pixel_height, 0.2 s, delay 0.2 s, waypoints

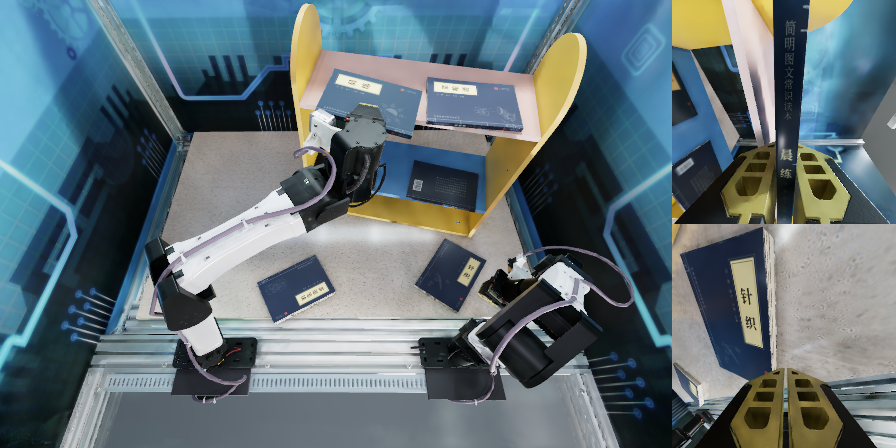R 385 805 252, -29 93 24, 76 37 -54, 0. L 58 406 474, 17 7 98, 10 -99 5, 9. Camera 849, 0 86 50, 100 1 0

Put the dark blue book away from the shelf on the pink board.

R482301042496501503500 L361110428505493490491
